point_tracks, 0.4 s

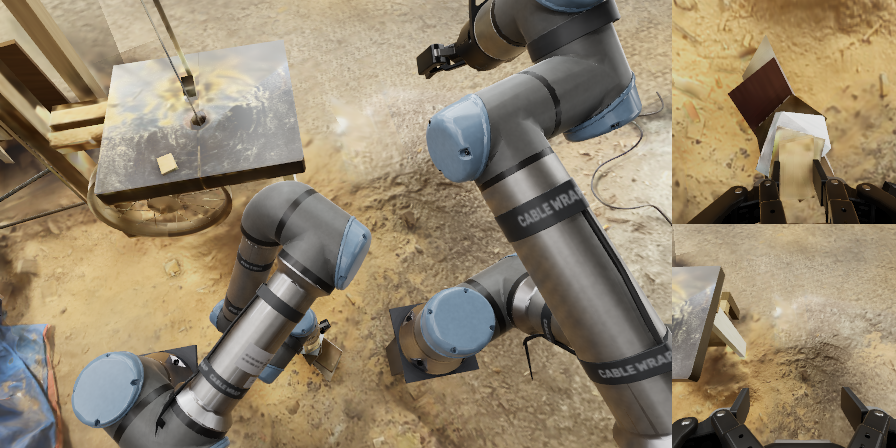R 195 -259 688, -9 -7 99, 98 -16 8, 87. L -79 344 1241, 2 39 92, 89 -43 16, 33. Camera 1455, 0 -40 -92
0: (484.7, 42.6, 0.569)
1: (421.3, 73.5, 0.684)
2: (482.8, 64.9, 0.693)
10: (306.5, 331.9, 1.130)
11: (317.8, 333.7, 1.245)
12: (301.9, 342.1, 1.236)

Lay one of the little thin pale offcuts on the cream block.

10: (306.6, 332.1, 1.134)
11: (320.6, 332.5, 1.250)
12: (299.3, 343.7, 1.238)
